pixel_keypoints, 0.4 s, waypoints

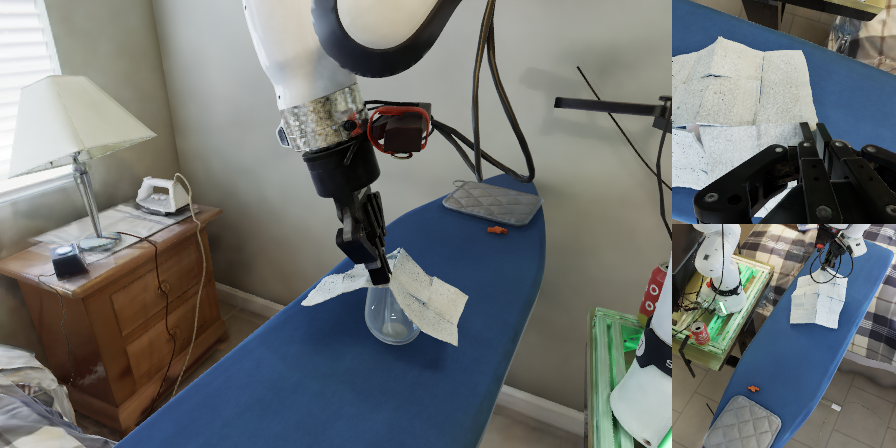R 53 58 531, 33 89 33, -26 42 -87, 9. Camera 429, -1 -90 -43

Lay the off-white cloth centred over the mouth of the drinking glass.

R511488505543612500540627514
